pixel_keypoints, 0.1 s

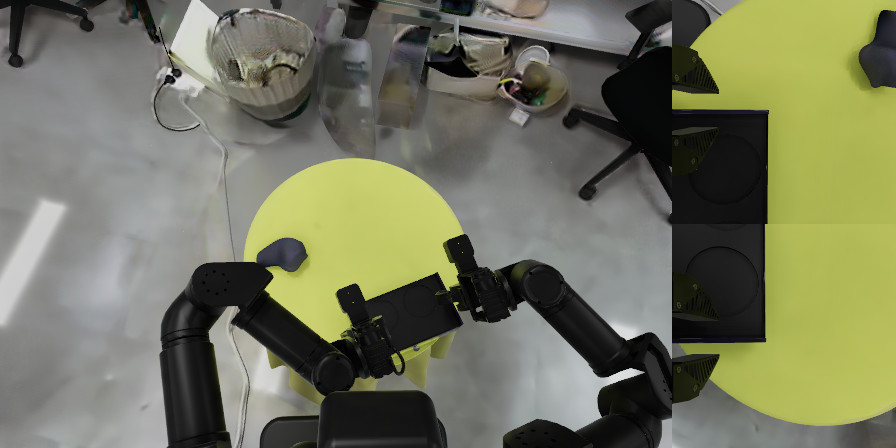R 273 165 1194, -10 14 98, 93 -34 14, 33. L 53 248 1157, -9 15 98, 93 -34 14, 33. Camera 1279, -1 -40 -92

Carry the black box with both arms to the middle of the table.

R632602503605609503621598502 L531666502532654502513666503
